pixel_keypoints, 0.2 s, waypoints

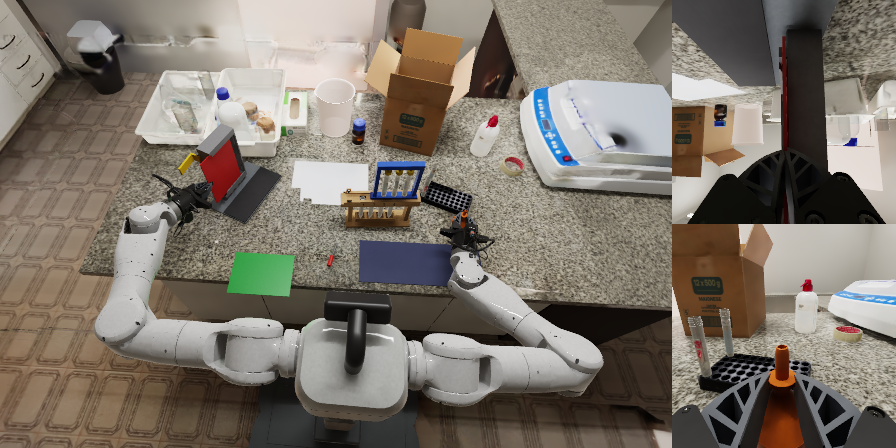R 424 -22 1191, 21 -75 63, 98 19 -10, 17. L -418 -131 1181, 42 -53 73, -89 -38 24, 3. Camera 1079, 1 -54 -84

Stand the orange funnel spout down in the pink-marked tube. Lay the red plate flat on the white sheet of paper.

R626533500623491499629492500 L341479486367451487371453489
